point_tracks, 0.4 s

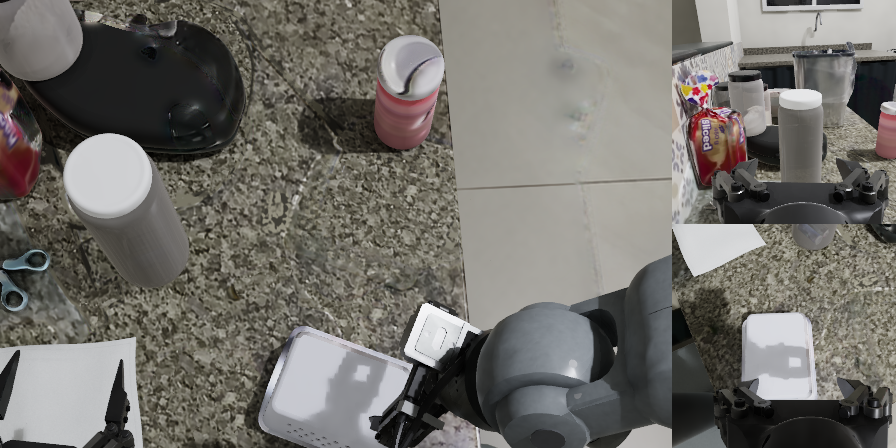R 53 144 974, -30 14 94, 38 -89 26, 89. L -227 117 871, 9 -82 57, 100 9 -2, 89. Camera 1072, 0 -32 -95
0: (441.9, 374.6, 0.861)
1: (370.0, 429.5, 0.960)
2: (412.1, 322.9, 0.988)
10: (32.8, 498.4, 0.803)
11: (132.6, 367.7, 0.870)
12: (5.3, 355.7, 0.872)

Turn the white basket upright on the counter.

0: (397.6, 385.8, 0.860)
1: (339.0, 439.1, 0.963)
2: (378.8, 330.7, 0.988)
